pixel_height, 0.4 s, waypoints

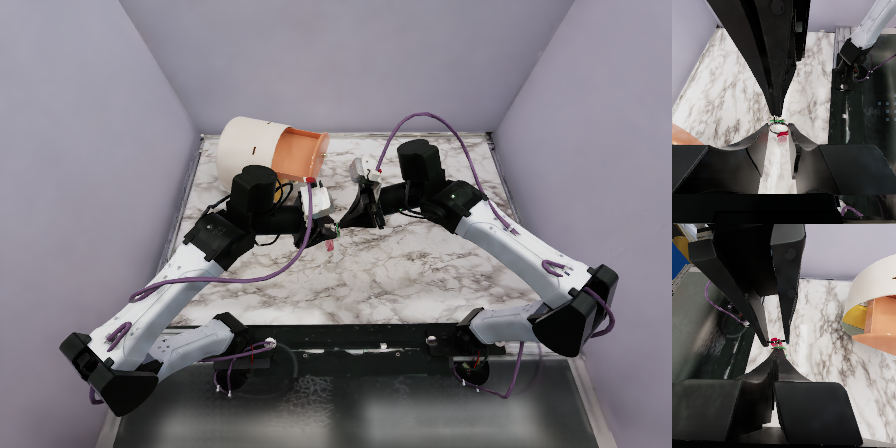R 18 555 321, -95 28 -12, -12 3 99, 2. L -11 561 311, 91 36 22, 20 8 -98, 30. Camera 852, 0 87 49, 100 0 0

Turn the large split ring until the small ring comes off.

R344221297500500500498 L331225292462484493485
